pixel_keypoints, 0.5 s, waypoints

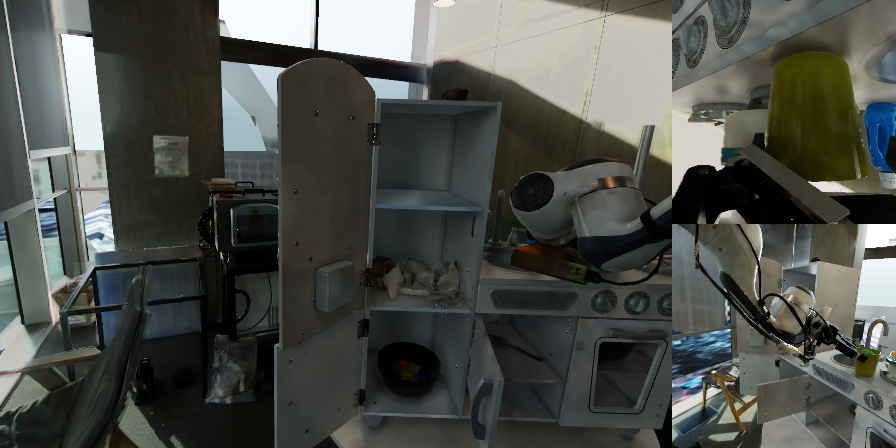R 543 56 832, 65 31 69, -67 -21 72, 89. Camera 293, 3 -97 -23

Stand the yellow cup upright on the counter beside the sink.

R718505453761541450706523457
